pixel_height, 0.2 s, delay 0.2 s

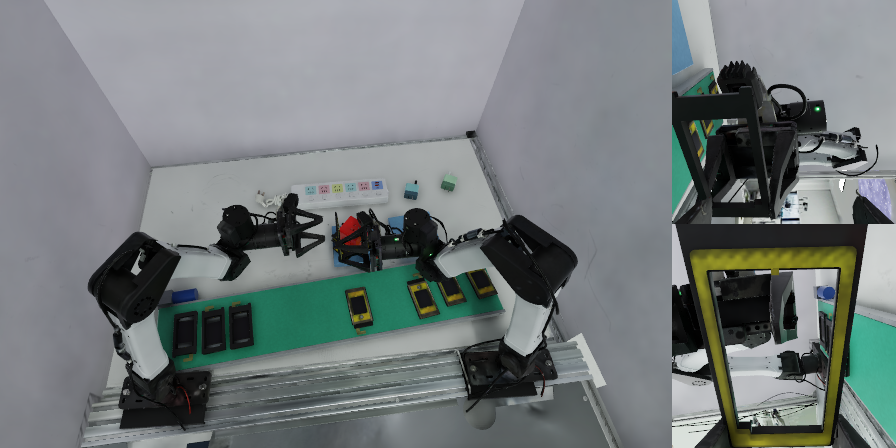R -3 788 433, -99 9 -5, 9 99 -9, 57. L -62 752 473, 99 0 11, 0 -100 1, 82. Camera 967, -2 84 55, 100 3 0

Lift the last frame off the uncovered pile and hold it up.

R339243207507503507485 L318230214500500500501
